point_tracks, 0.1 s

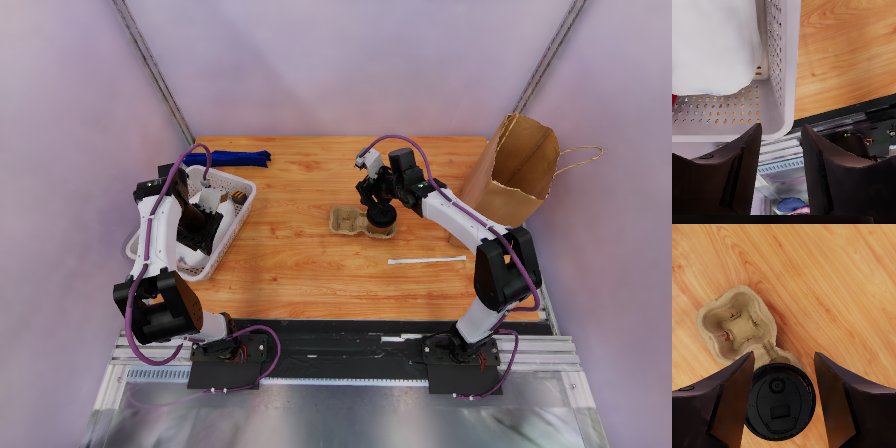R 95 -88 974, -58 -15 80, 60 -74 29, 57. L -349 61 886, 7 37 93, 93 30 -19, 36. Camera 954, -1 -51 -86
0: (399.3, 197.1, 0.878)
1: (361.2, 203.2, 0.963)
2: (376.6, 184.1, 0.985)
10: (179.9, 231.3, 0.775)
11: (212.0, 250.8, 0.881)
12: (193.8, 244.1, 0.892)

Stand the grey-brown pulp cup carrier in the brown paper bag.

0: (393.3, 187.7, 0.887)
1: (359.7, 205.2, 0.971)
2: (368.5, 186.0, 0.998)
10: (179.9, 231.4, 0.775)
11: (212.1, 250.9, 0.881)
12: (193.6, 244.1, 0.892)
